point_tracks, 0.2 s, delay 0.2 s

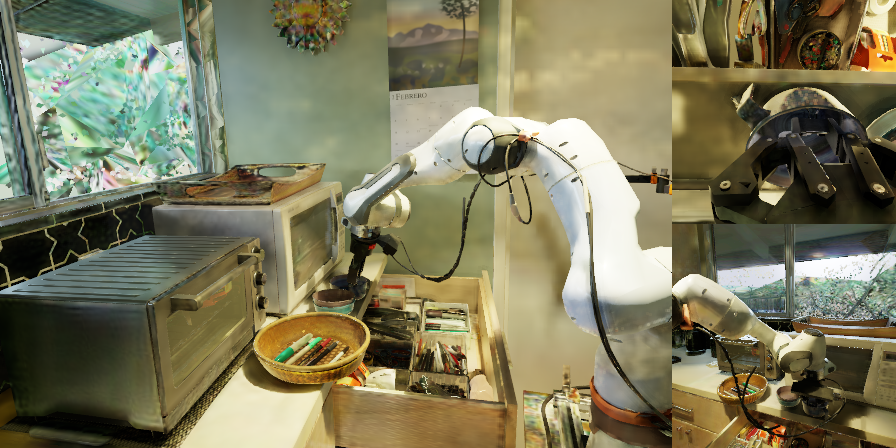R 47 190 1309, -21 95 24, -23 19 -95, 33. Camera 741, -5 -97 -22
0: (360.8, 250.5, 1.280)
1: (353.6, 285.6, 1.334)
2: (350.1, 291.7, 1.283)

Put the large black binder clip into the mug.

0: (357.9, 250.6, 1.291)
1: (349.5, 286.8, 1.332)
2: (348.4, 289.2, 1.313)
